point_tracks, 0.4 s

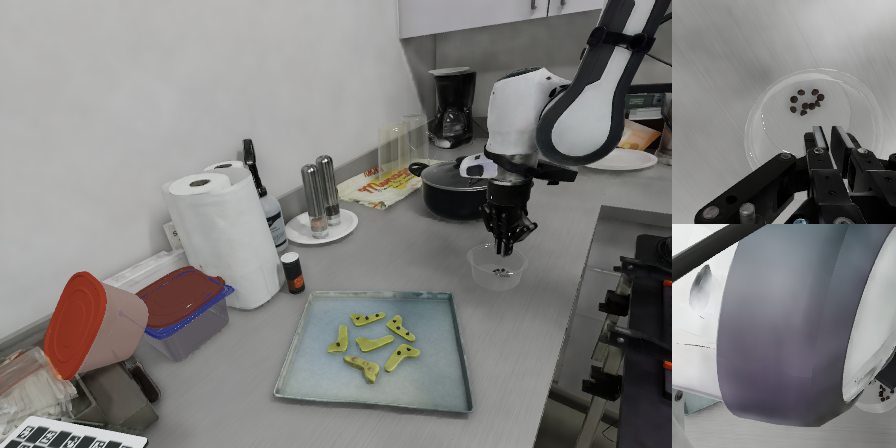R 347 54 711, 14 89 44, 34 37 -86, 12. Camera 488, -13 -88 -45
0: (507.3, 196.6, 0.658)
1: (497.2, 246.6, 0.724)
2: (508.9, 253.2, 0.697)

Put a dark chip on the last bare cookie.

0: (500.4, 196.9, 0.665)
1: (490.4, 246.2, 0.732)
2: (501.7, 252.8, 0.705)
